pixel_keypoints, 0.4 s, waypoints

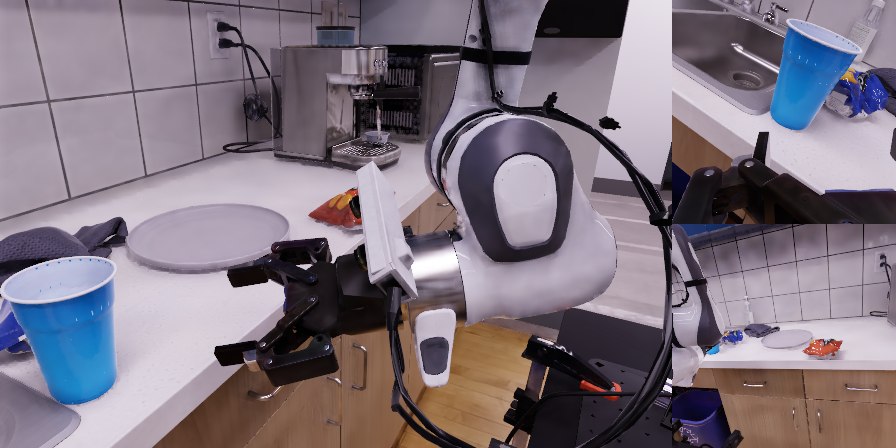R -106 86 447, -98 17 8, -5 -65 75, 87. Camera 317, 0 -93 -36

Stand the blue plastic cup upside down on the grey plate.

R490663503348744482379629515
